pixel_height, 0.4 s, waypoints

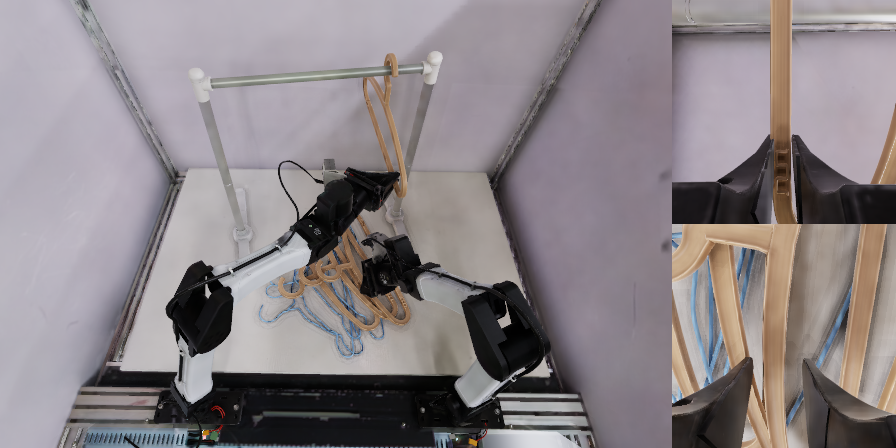R 103 917 424, -52 76 39, 81 29 50, 36. L 138 606 552, 57 0 82, 1 -100 0, 12. Camera 958, 1 82 57, 100 -1 0

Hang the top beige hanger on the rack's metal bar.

R368285043501499500501 L393180353500501500488
